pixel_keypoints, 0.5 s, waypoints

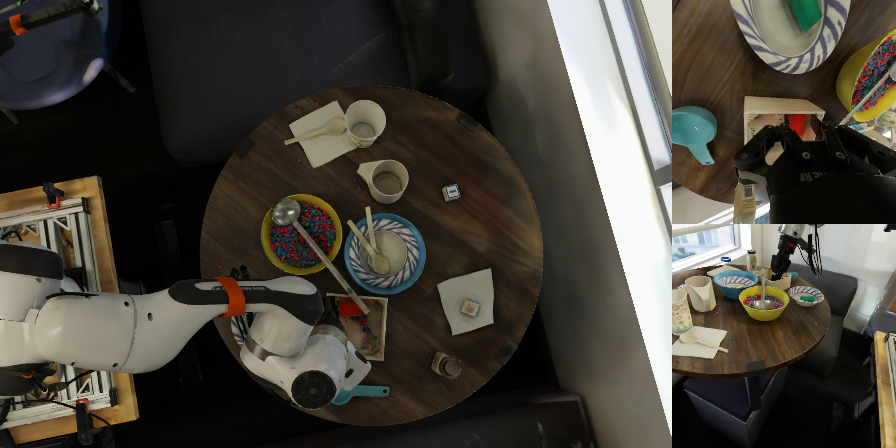R -1 193 1274, 10 -19 98, -8 -98 -19, 43. Camera 1347, 0 -14 -99

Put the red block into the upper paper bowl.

R498663520506655518503609518
